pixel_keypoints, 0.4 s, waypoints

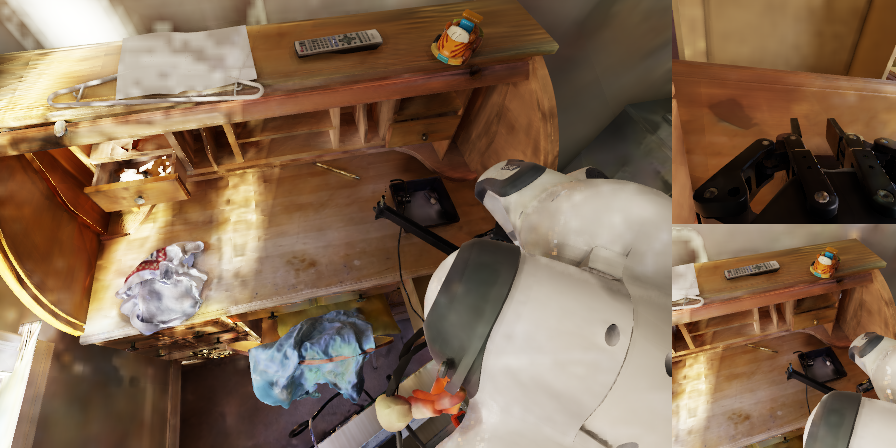R 382 54 833, -17 36 92, -93 24 -27, 29. Camera 1026, 0 -49 -87

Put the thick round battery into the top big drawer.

R619423586613451572600460582
